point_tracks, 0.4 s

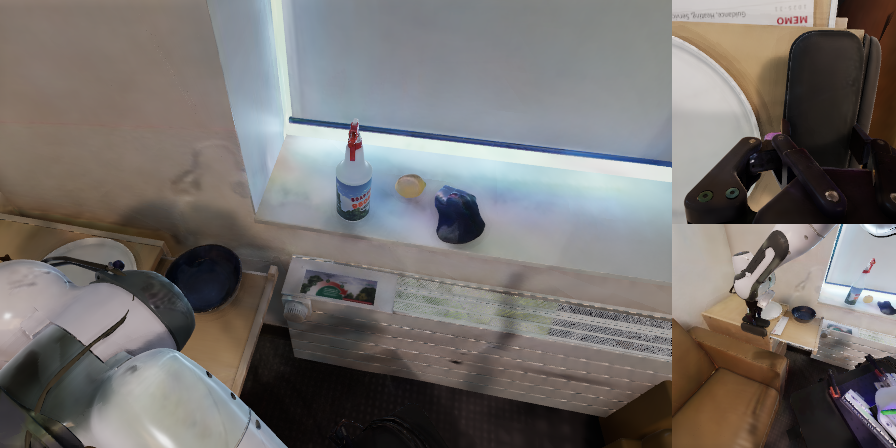R -608 275 969, 3 57 82, -19 81 -55, 52. Camera 988, 0 -61 -79
0: (10.3, 334.0, 0.870)
1: (54.4, 339.2, 0.988)
2: (35.8, 372.4, 0.949)

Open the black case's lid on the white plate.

0: (8.3, 337.0, 0.878)
1: (49.7, 341.8, 0.993)
2: (42.8, 356.8, 0.980)
